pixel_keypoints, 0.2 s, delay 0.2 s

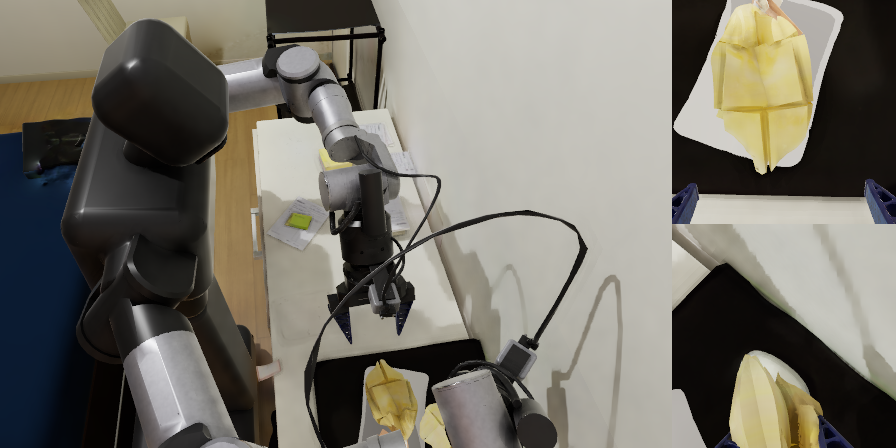R 245 284 710, 36 16 92, 78 50 -39, 34. L 70 200 793, 11 95 28, -98 15 -11, 87. Camera 879, 0 -60 -80

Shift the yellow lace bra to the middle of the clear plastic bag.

R636782510638753498649766515 L530567505507665505566649506
